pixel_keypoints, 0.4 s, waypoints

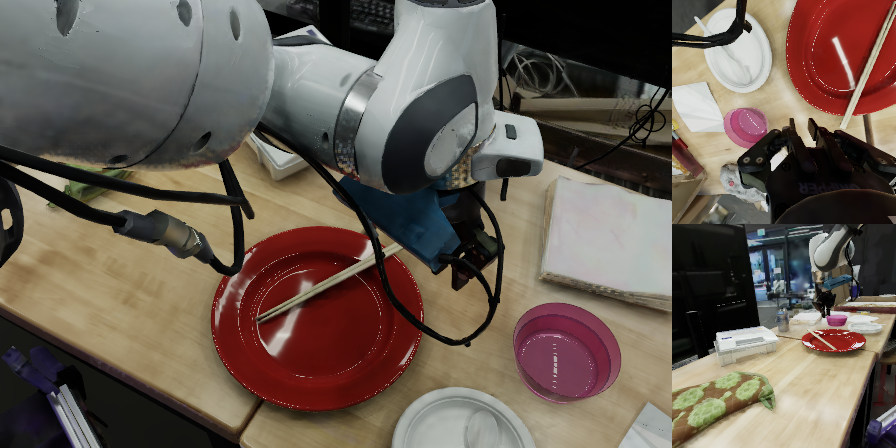R 131 54 754, 13 70 70, -62 -49 61, 29. Camera 719, 0 -62 -78

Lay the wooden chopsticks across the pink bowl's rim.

R493439530514555546494512540
